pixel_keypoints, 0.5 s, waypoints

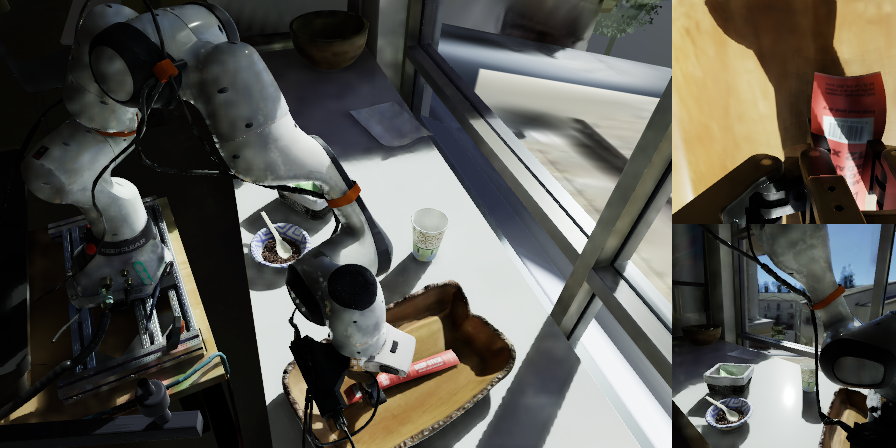R 55 315 904, 10 68 73, -42 -64 65, 20. Camera 895, -1 -72 -69

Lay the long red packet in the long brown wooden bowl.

R525707499533757506528744492
